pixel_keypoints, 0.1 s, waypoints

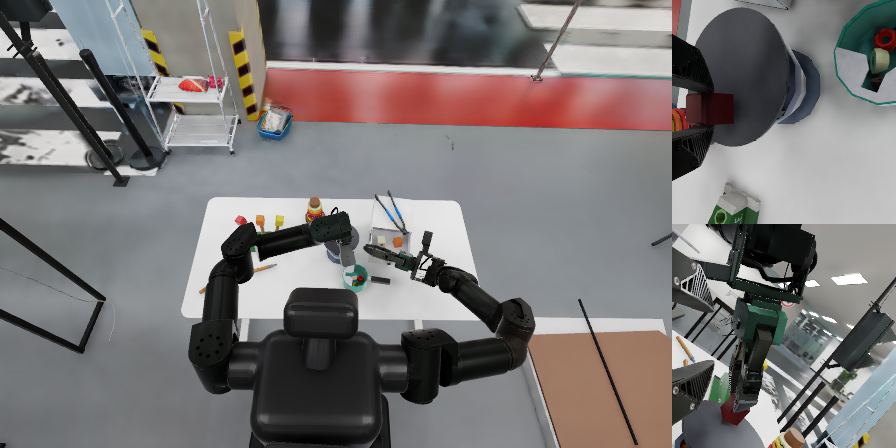R 106 83 1255, -93 -33 17, 20 -6 98, 47. L -10 45 1385, -14 14 98, -96 21 -16, 30. Camera 1339, 2 -55 -83

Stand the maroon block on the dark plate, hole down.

R562552499529537496531533504 L502514505495520506500518503
